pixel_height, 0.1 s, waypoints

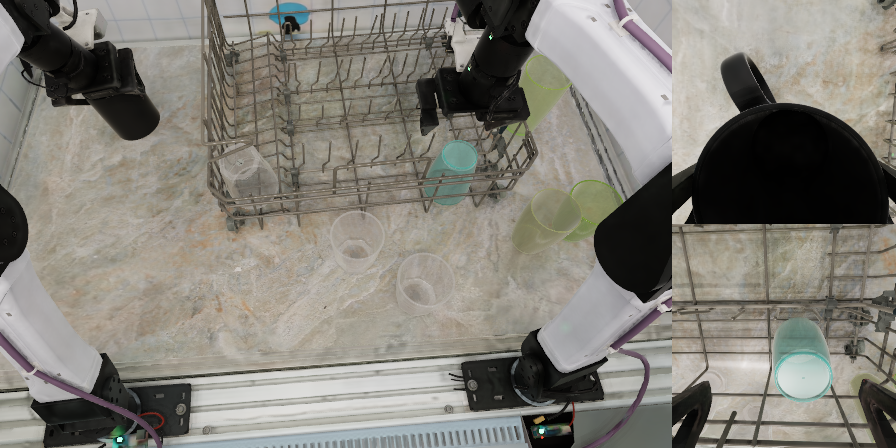R 177 501 405, -7 99 13, 99 5 12, 95. L -353 529 490, 6 93 36, 98 -12 14, 81. Camera 686, 0 90 44, 100 0 0

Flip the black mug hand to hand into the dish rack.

R448110218517495517501 L103075220506496491478
